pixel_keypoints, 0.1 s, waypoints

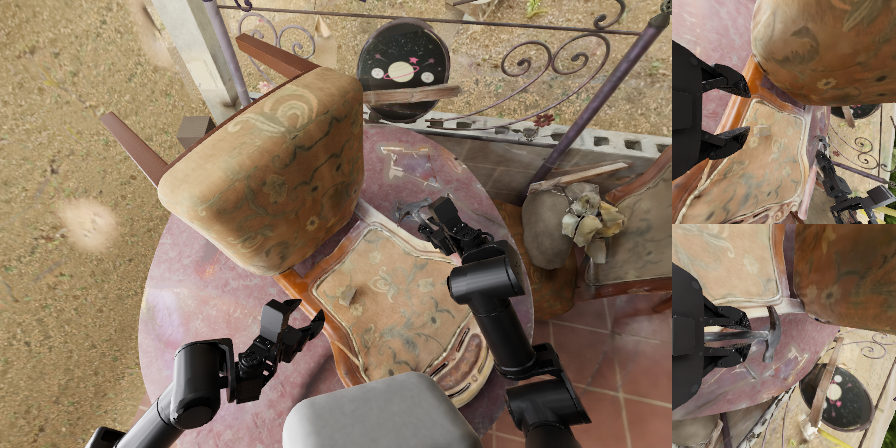R 265 -2 914, -18 -25 95, 80 -60 -1, 22. L -66 213 797, 39 -29 87, 89 35 -28, 55. Camera 960, -6 -47 -88

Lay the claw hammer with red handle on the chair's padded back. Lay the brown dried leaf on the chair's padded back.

R599534491576517491582511491 L426670493464637498444620493
